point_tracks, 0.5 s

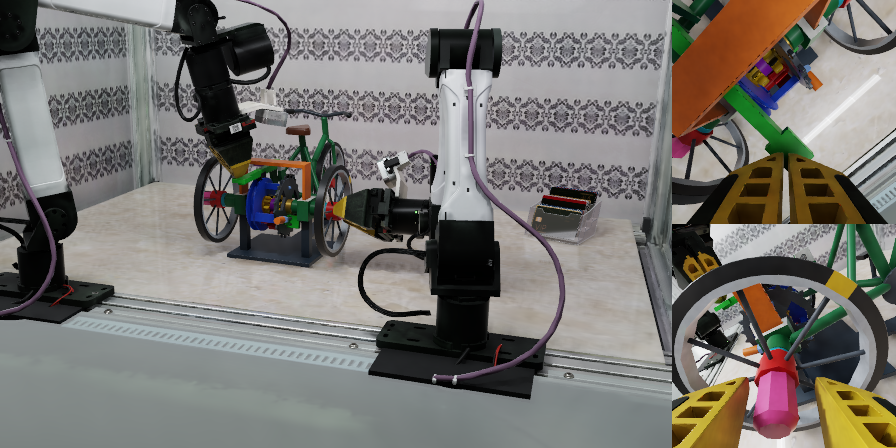R 14 -15 1228, -94 -5 34, 32 22 92, 45. L -156 -85 1193, 22 90 37, 46 24 -85, 0. Camera 398, 1 -96 -27
0: (417.4, 217.6, 1.187)
1: (338.6, 209.6, 1.198)
2: (351.0, 219.0, 1.258)
10: (215.6, 96.4, 1.149)
11: (239.1, 171.1, 1.185)
12: (234.7, 168.8, 1.202)

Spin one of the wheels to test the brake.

0: (417.5, 214.9, 1.186)
1: (339.2, 224.6, 1.202)
2: (350.7, 200.3, 1.251)
10: (219.5, 99.8, 1.150)
11: (242.7, 174.4, 1.187)
12: (238.2, 172.0, 1.204)
